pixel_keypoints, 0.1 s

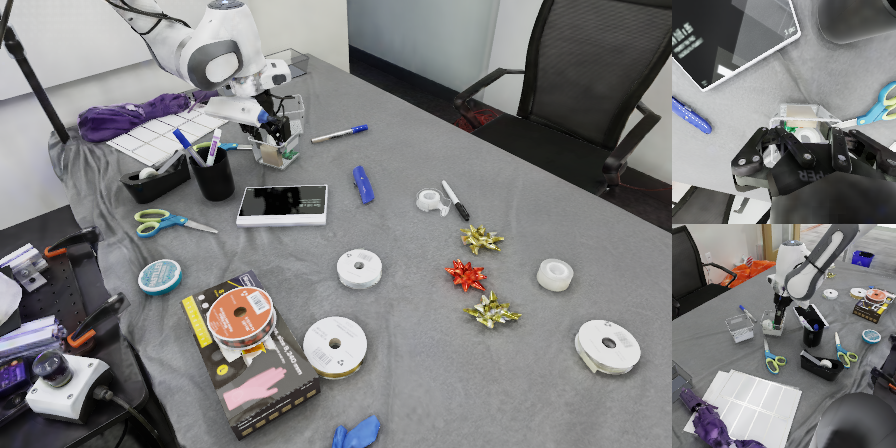R -161 -190 1058, 13 65 75, -88 -28 39, 63. Camera 611, -6 -74 -67

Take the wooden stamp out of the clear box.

R422323500448390502423380499
